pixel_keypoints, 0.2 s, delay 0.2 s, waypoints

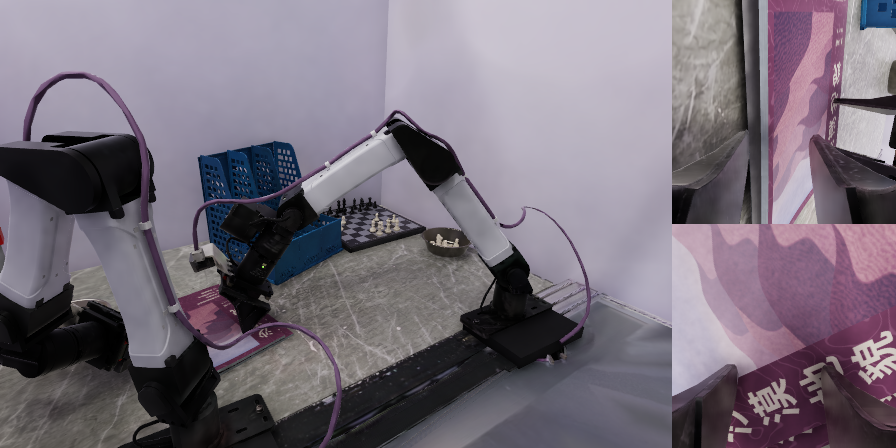R -181 186 807, -55 82 16, -29 -37 88, 50. L -334 201 734, 21 6 97, 35 -94 -2, 36. Camera 506, 0 -93 -38

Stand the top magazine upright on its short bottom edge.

R441572499411664496407631503 L282701497336655498327695497
